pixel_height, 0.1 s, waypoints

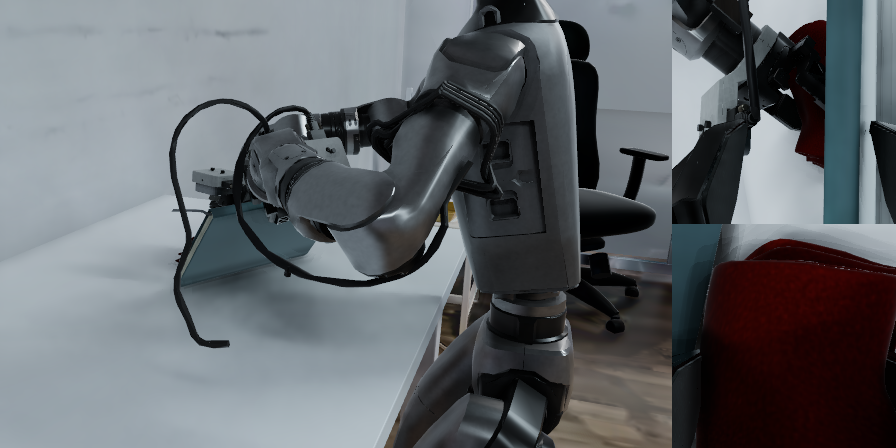R -154 320 923, -35 82 -45, -80 -1 61, 62. L -74 209 830, -12 46 88, 35 85 -39, 50. Camera 334, 1 28 96, 100 -3 0

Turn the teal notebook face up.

R221256013499500498459 L271203115480500480475
